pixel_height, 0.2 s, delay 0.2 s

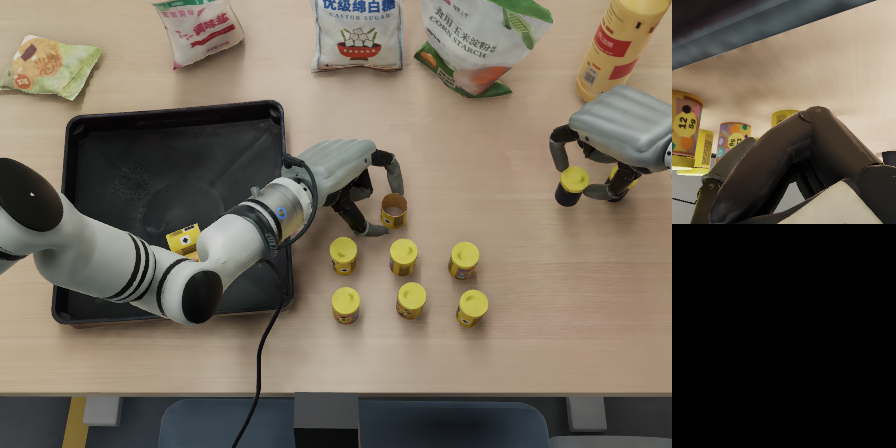R 251 785 388, -36 90 -24, -64 -6 76, 29, tips -19 95 120, -35 120 144, -32 75 86, -48 77 74, -62 75 62. L 38 838 375, 71 65 -28, 37 0 93, 44, tips 4 90 125, 20 129 145, 21 76 82, 37 80 72, 54 79 61. Camera 867, -3 92 39, 100 3 0

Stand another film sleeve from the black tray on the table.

R537173098500490501492t500500500l500500500 L354195061501490515505t500500499i500499500r500500500
